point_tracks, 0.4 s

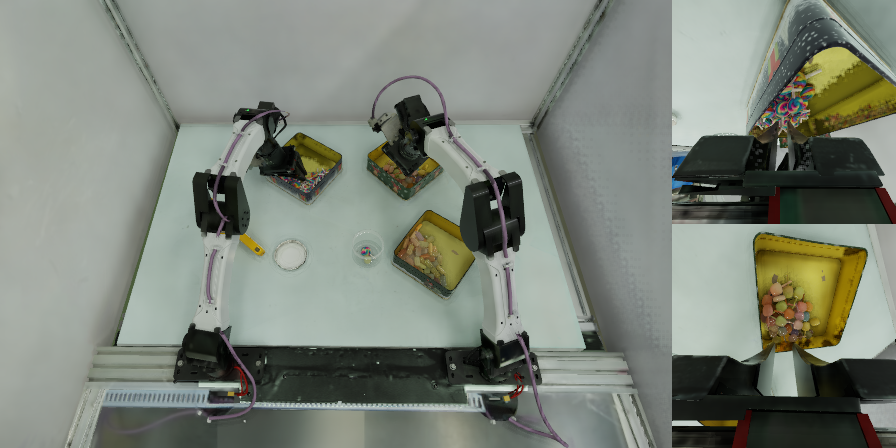R 197 -153 1077, -10 8 99, 71 -69 13, 29. L -101 -138 1128, 30 43 85, 13 -90 41, 13. Camera 951, -3 -51 -86
0: (422.5, 156.9, 0.958)
1: (402.2, 173.7, 1.074)
2: (414.6, 161.7, 1.080)
10: (283.0, 150.8, 1.026)
11: (301.4, 170.5, 1.135)
12: (299.5, 180.4, 1.121)

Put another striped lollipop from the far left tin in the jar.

0: (422.3, 157.5, 0.958)
1: (402.0, 174.5, 1.074)
2: (414.3, 162.5, 1.080)
10: (282.8, 150.2, 1.023)
11: (301.2, 170.3, 1.132)
12: (299.5, 179.4, 1.120)
